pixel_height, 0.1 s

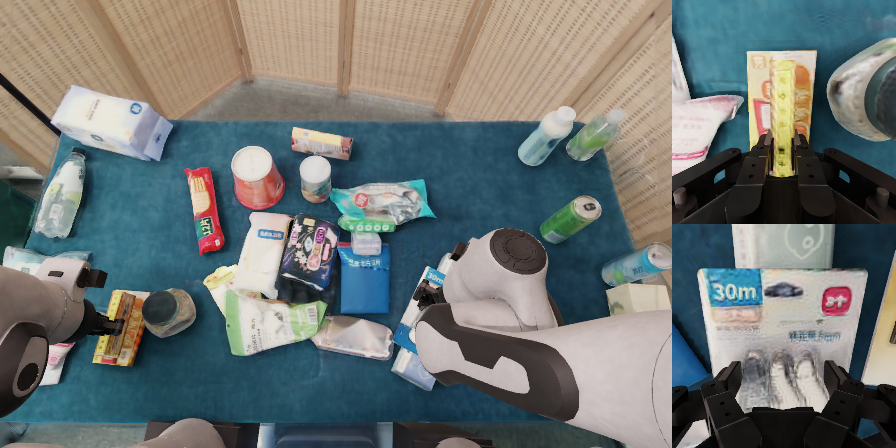R 224 786 129, -3 100 -8, 88 -1 -47, 71. L -419 774 99, 0 100 1, 100 0 -9, 14. Camera 851, 2 93 38, 100 -2 0

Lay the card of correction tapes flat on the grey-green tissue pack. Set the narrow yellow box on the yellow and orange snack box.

R442315066500500500460 L108329076500500500486
